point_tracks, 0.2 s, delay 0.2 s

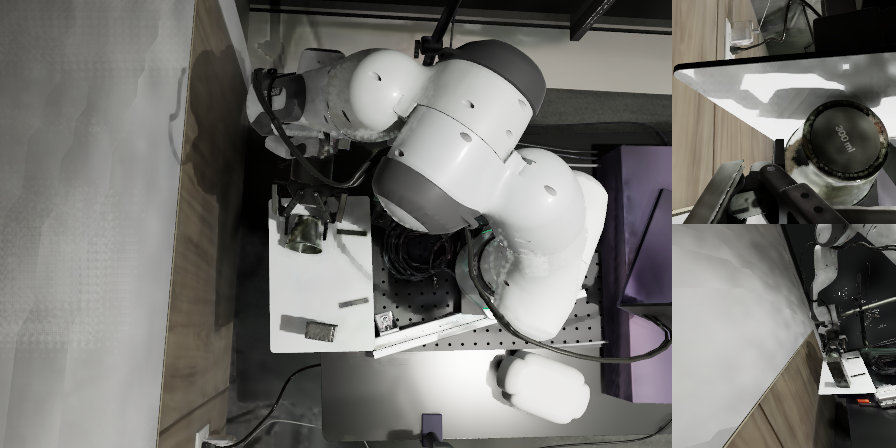R -57 18 1237, -10 90 43, 99 14 -6, 69. Camera 1312, 0 -13 -99
0: (311.4, 174.9, 1.186)
1: (283.0, 230.0, 1.240)
2: (329.1, 236.7, 1.234)

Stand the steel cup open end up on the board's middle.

0: (311.9, 175.0, 1.184)
1: (278.6, 229.2, 1.239)
2: (334.4, 237.3, 1.233)
